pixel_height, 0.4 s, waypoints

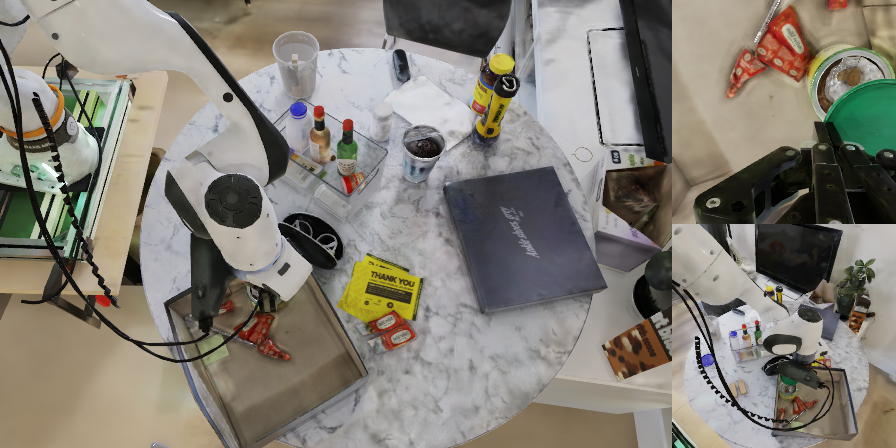R -123 831 280, 0 100 0, -14 0 99, 3. Camera 974, 0 89 45, 100 0 0

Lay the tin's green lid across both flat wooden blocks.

R268285165500504499497
